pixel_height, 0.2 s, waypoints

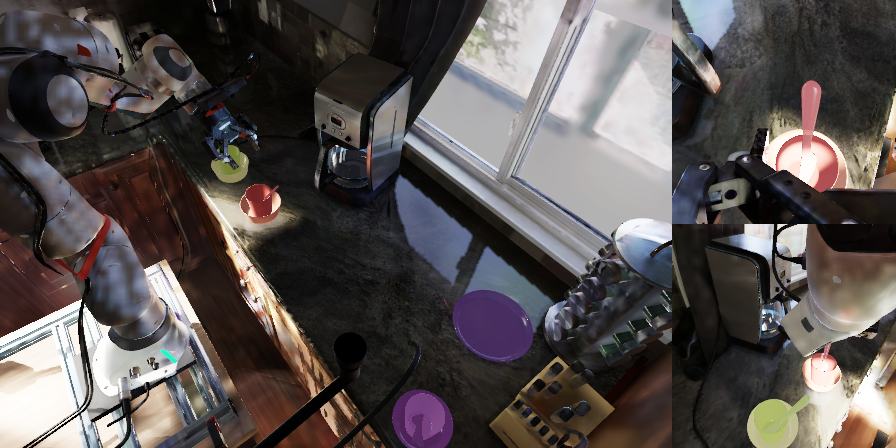R -232 703 836, 59 72 -37, -52 -1 -85, 88. Camera 915, 0 76 65, 100 0 0

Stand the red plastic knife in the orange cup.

done
